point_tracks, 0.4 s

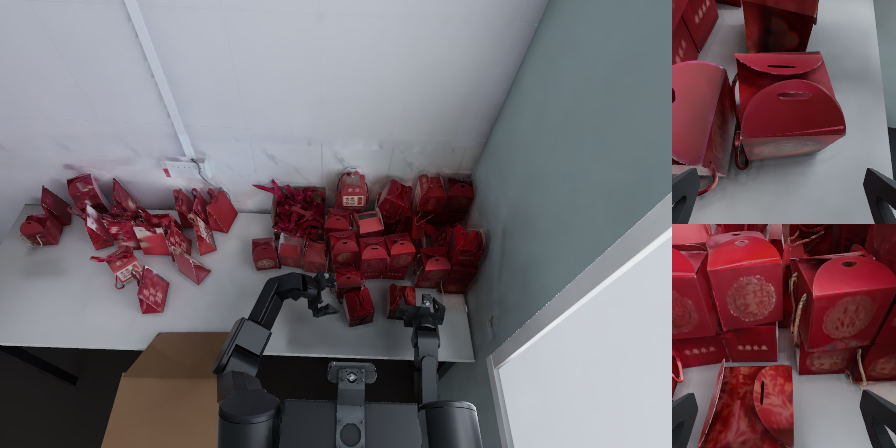R 267 248 1305, 4 -55 83, 100 6 0, 99. L -7 254 1361, 76 35 54, 12 75 -65, 99. Camera 1385, 2 -57 -82
0: (423.3, 328.4, 1.205)
1: (399.7, 299.0, 1.305)
2: (436.3, 301.2, 1.305)
10: (305.6, 289.2, 1.296)
11: (336.0, 314.1, 1.322)
12: (331.9, 283.8, 1.400)

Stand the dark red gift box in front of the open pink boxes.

0: (423.3, 328.4, 1.205)
1: (399.7, 299.0, 1.305)
2: (436.2, 301.2, 1.305)
10: (307.4, 290.9, 1.298)
11: (337.7, 316.0, 1.324)
12: (333.5, 285.8, 1.403)
